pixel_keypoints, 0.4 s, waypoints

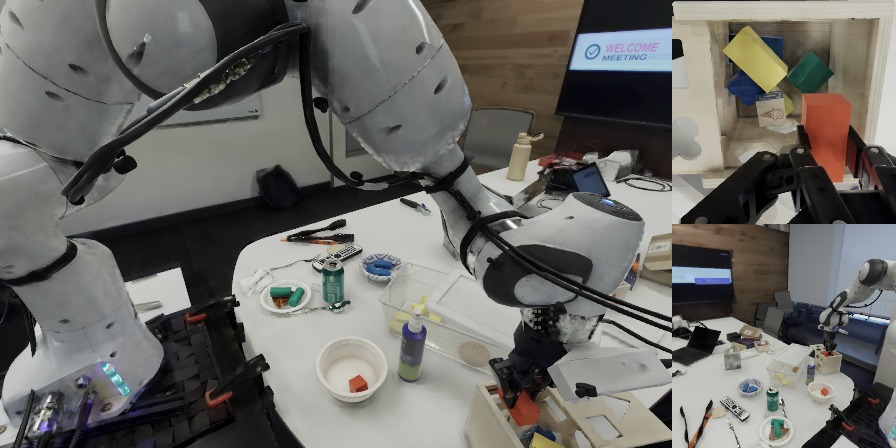R 296 280 526, -1 88 47, -99 7 -15, 29. Camera 652, -2 -89 -46

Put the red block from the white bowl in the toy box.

R698710554685781542674785550
